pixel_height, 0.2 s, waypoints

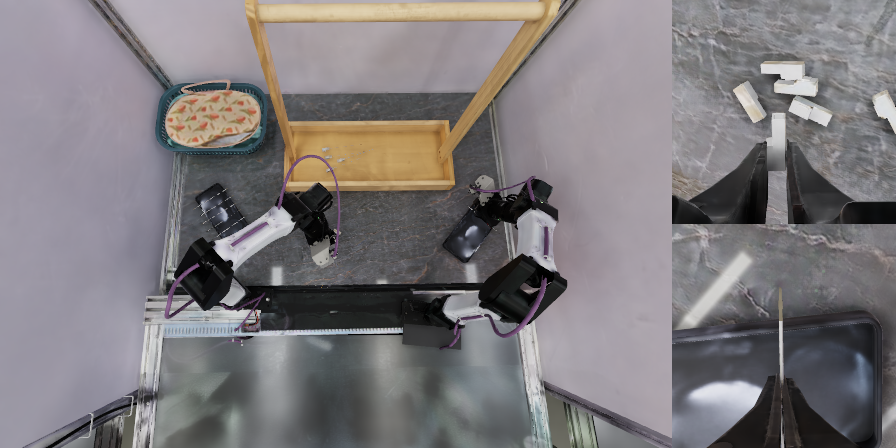R 454 935 242, -32 86 39, 70 -6 71, 0. L -25 928 171, 44 85 -29, -84 27 -48, 8. Camera 1004, 0 98 21, 100 0 0

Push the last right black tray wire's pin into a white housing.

R460218098498521511499 L351222123521503457492
